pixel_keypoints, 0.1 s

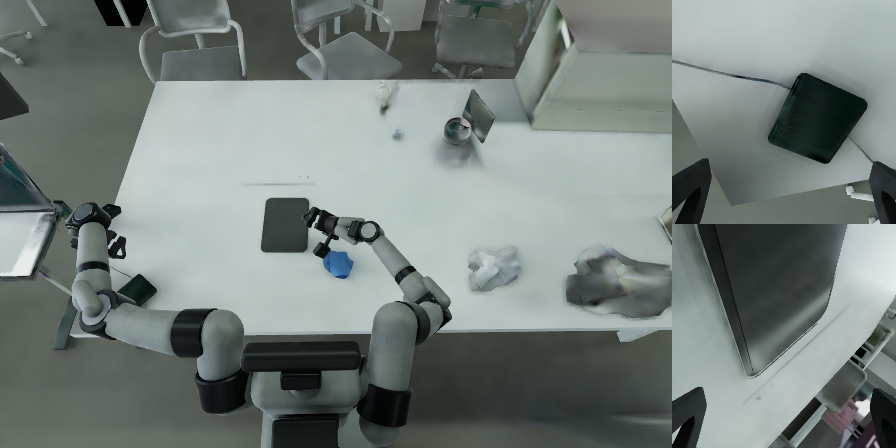R -74 -7 1295, -65 -10 76, -69 -36 -63, 89. L -668 82 1134, 0 51 86, 96 23 -13, 87. Camera 1193, 1 -53 -85

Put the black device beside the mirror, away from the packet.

R506500489496504492470483488 L253512501292549500258535501
